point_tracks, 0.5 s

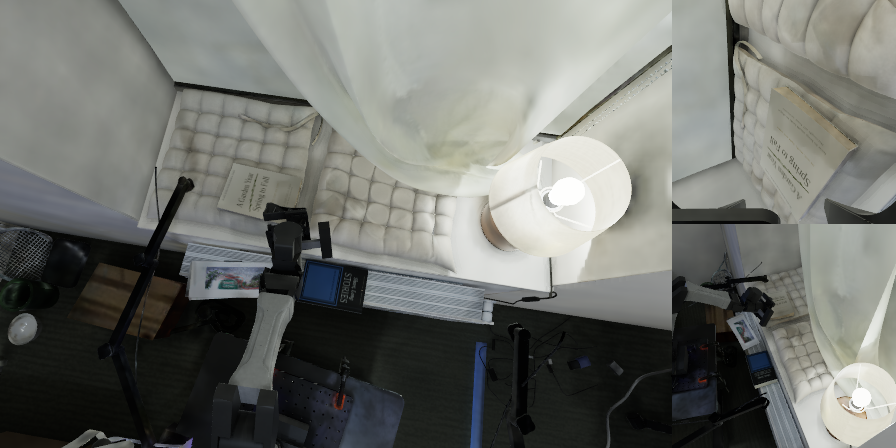R -162 -16 905, -9 -62 78, 7 78 62, 72. Camera 1046, 0 -24 -97
0: (269.1, 249.9, 0.812)
1: (268.5, 202.9, 0.877)
2: (274.9, 231.8, 0.934)

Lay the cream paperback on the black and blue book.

0: (267.8, 235.4, 0.824)
1: (267.2, 189.8, 0.888)
2: (273.8, 219.6, 0.947)
